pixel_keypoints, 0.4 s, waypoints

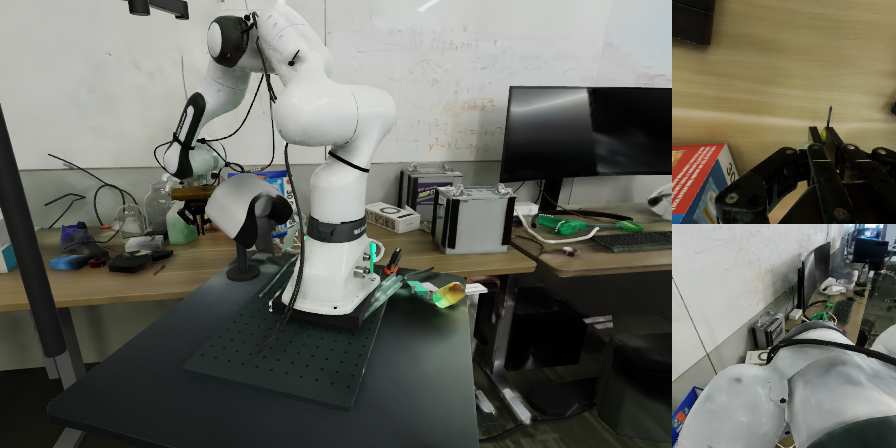R -461 25 1295, 0 93 38, -97 9 -21, 11. Camera 525, 0 -94 -33

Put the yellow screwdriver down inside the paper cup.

R361419472375471456369474452
